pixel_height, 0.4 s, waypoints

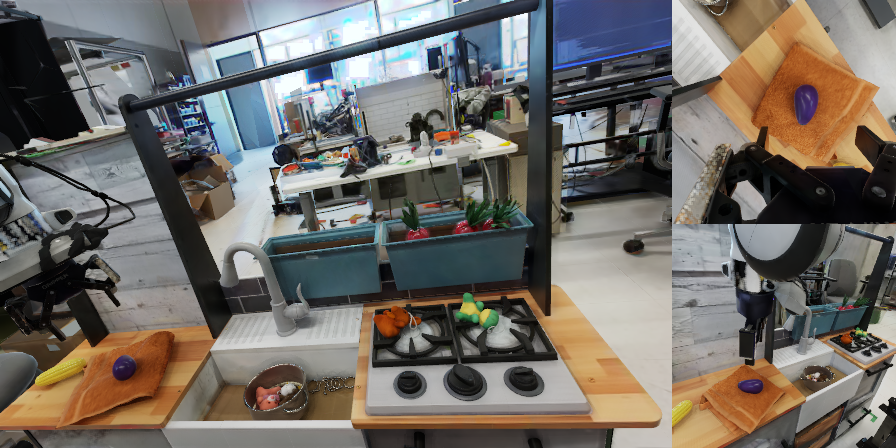R -519 287 488, 8 99 10, -73 13 -68, 89. Camera 443, -8 37 93, 98 21 0

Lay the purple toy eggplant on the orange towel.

R092325153498501498499
